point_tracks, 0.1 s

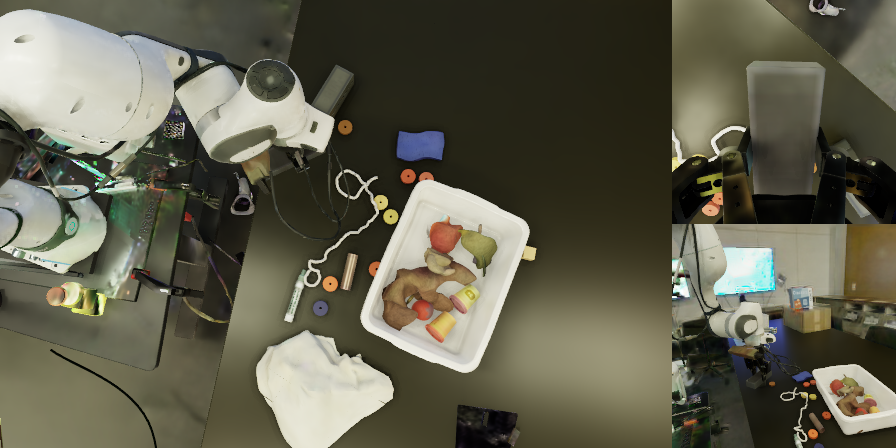R -92 -155 1027, 1 15 99, -44 -89 14, 51. Camera 1139, 0 -16 -99
0: (286.9, 133.2, 0.908)
1: (300.3, 166.5, 1.022)
2: (286.0, 137.7, 1.032)

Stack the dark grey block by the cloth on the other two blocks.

0: (312.7, 92.1, 0.936)
1: (320.2, 120.0, 1.053)
2: (310.1, 110.7, 1.057)
